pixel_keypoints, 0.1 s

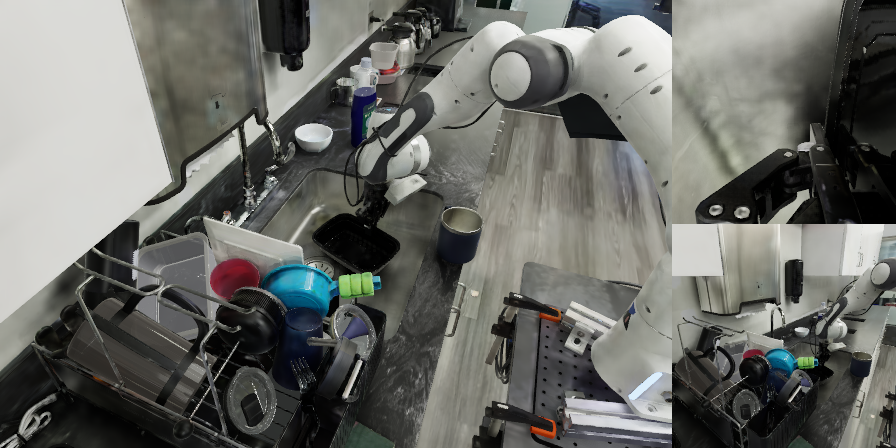R 97 15 1248, -8 82 56, -66 38 -64, 13. Camera 705, 0 -77 -63

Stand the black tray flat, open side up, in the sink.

R540455500541504506529515496
